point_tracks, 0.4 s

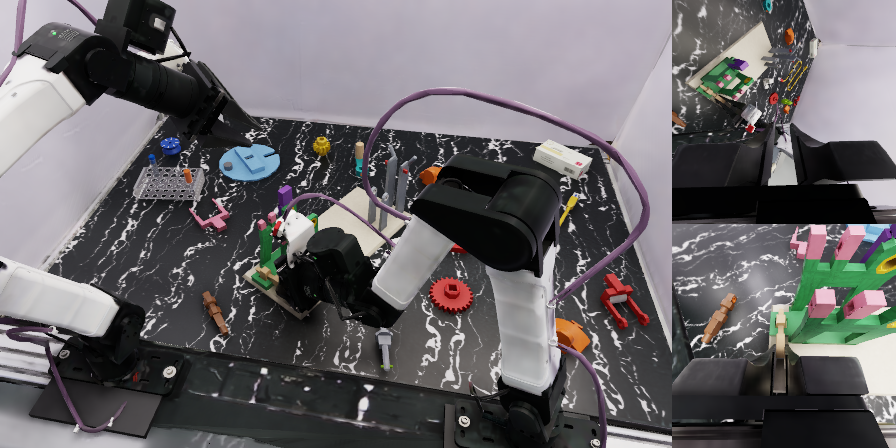R -93 107 886, -71 -11 69, 63 -54 56, 12. L -129 -135 721, 60 10 80, 59 -72 -35, 24. Camera 716, 0 -72 -69
0: (331.5, 299.7, 0.802)
1: (276.9, 290.8, 0.877)
2: (289.4, 279.9, 0.895)
10: (174.0, 105.4, 0.625)
11: (254.0, 117.0, 0.713)
12: (237.6, 141.4, 0.728)

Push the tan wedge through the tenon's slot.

0: (330.7, 300.2, 0.802)
1: (271.2, 293.6, 0.869)
2: (292.3, 275.3, 0.899)
10: (174.1, 105.2, 0.625)
11: (253.7, 117.3, 0.713)
12: (237.8, 141.0, 0.728)
